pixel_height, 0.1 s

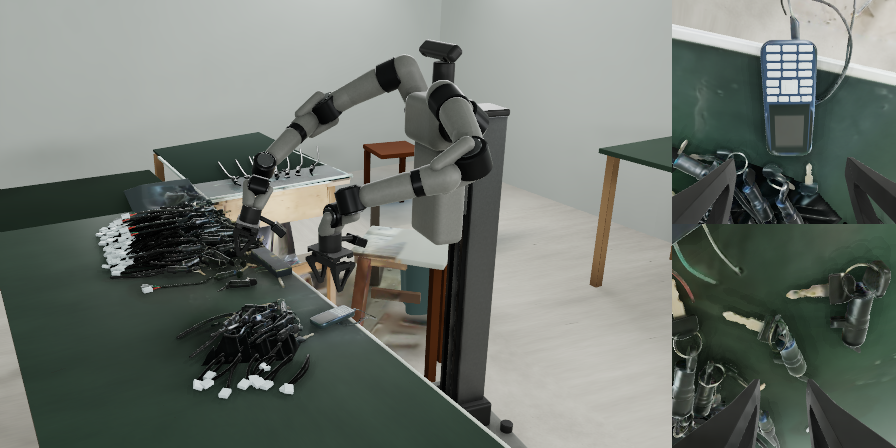R -271 748 1828, -28 95 -11, 5 -10 -99, 28. L -14 724 1561, 0 100 0, 67 0 -74, 68. Camera 829, 0 34 94, 100 0 0

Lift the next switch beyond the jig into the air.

R240243089495509504501 L330283105500500500501
